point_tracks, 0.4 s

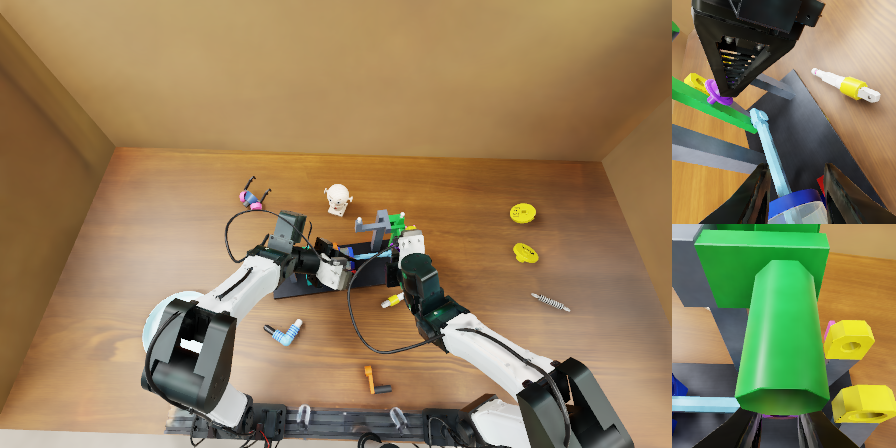R 151 64 840, -13 -51 85, 99 -12 8, 21. L 33 100 819, 87 17 47, -24 97 10, 31. Camera 895, 0 -49 -87
0: (413.9, 283.0, 0.738)
1: (389.9, 251.6, 0.838)
2: (406.4, 249.5, 0.841)
10: (303.8, 260.2, 0.762)
11: (347.4, 276.4, 0.821)
12: (352.7, 255.9, 0.816)

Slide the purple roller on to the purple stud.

0: (413.0, 280.3, 0.739)
1: (391.5, 249.0, 0.840)
2: (403.2, 247.5, 0.843)
10: (303.8, 260.2, 0.762)
11: (347.4, 276.5, 0.821)
12: (352.7, 255.9, 0.816)
